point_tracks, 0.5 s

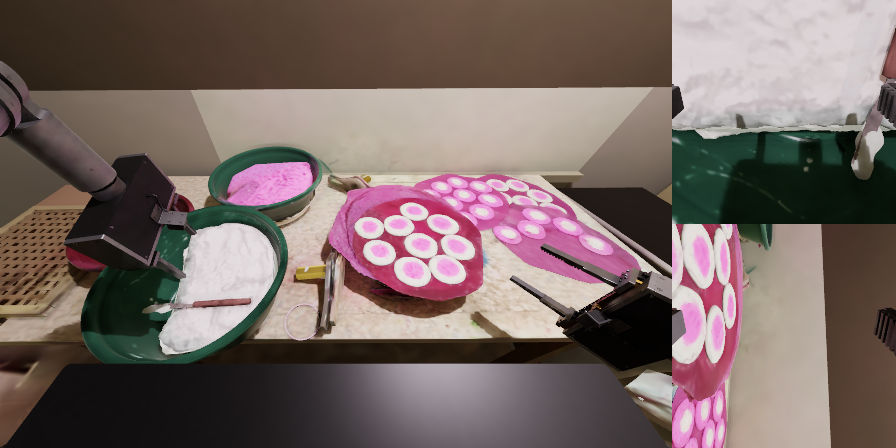R 366 80 405, -62 -54 57, -1 -72 -69, 91. L -302 55 437, 2 57 82, 17 81 -57, 92. Base. Head 0 45. Camera 537, 0 -70 -71
0: (621.5, 317.8, 0.337)
1: (516.4, 283.2, 0.444)
2: (553.4, 248.0, 0.367)
10: (140.2, 214.7, 0.339)
11: (178.4, 277.6, 0.405)
12: (191.0, 228.4, 0.469)
base: (0.000, 0.000, 0.000)
head: (0.000, 0.784)

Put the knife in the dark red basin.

0: (621.5, 317.7, 0.337)
1: (516.2, 283.3, 0.444)
2: (553.5, 247.8, 0.366)
10: (166.4, 256.6, 0.342)
11: (188.5, 322.3, 0.389)
12: (210.1, 268.6, 0.467)
